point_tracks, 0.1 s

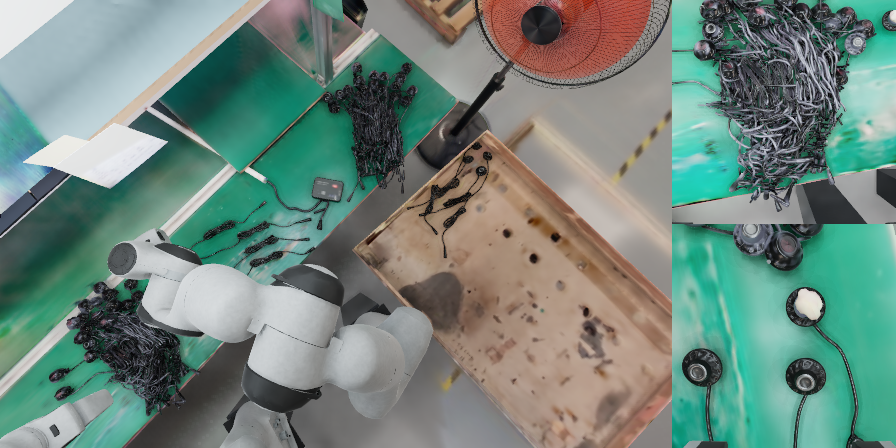R -454 117 955, -2 16 99, -54 -83 12, 51. L -565 432 732, 0 12 99, 80 -59 7, 78. Camera 1246, 0 -16 -99
0: (161.3, 262.0, 0.836)
1: (187.9, 274.0, 0.951)
2: (176.2, 253.7, 0.959)
10: (37.6, 444.3, 0.613)
11: (104.7, 401.1, 0.736)
12: (67.6, 428.3, 0.729)

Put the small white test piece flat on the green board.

0: (150.0, 264.1, 0.856)
1: (179.7, 274.6, 0.970)
2: (165.3, 256.6, 0.979)
10: (38.4, 444.7, 0.612)
11: (105.3, 401.1, 0.735)
12: (68.2, 428.4, 0.728)
